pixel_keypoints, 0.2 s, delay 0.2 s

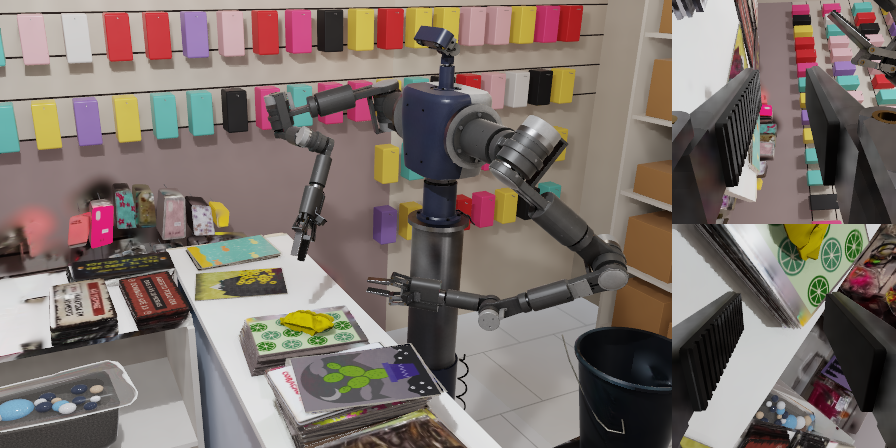R -106 86 1852, -24 94 -26, -29 -32 -90, 44. L 104 175 1881, -96 -14 25, 5 -93 -35, 24. Camera 922, 0 -94 -34

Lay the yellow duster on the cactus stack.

done
